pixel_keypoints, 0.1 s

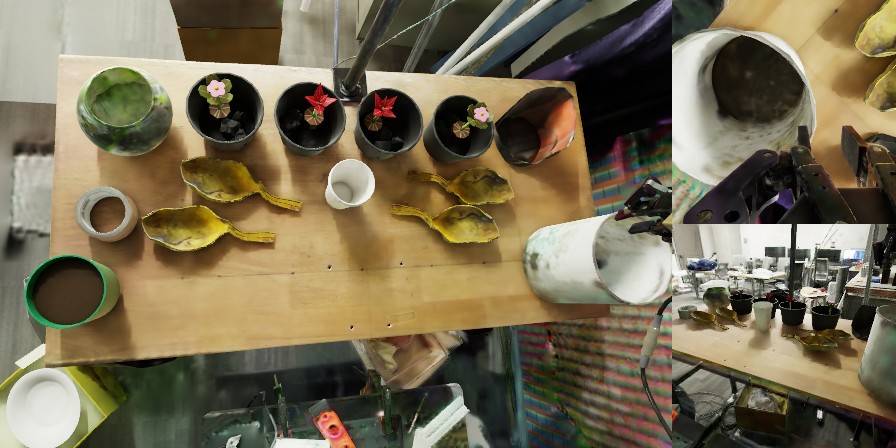R 504 -5 701, -18 18 97, -74 -67 -1, 27. Camera 842, 21 -16 -97

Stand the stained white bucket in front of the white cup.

R862469507804507506783476505
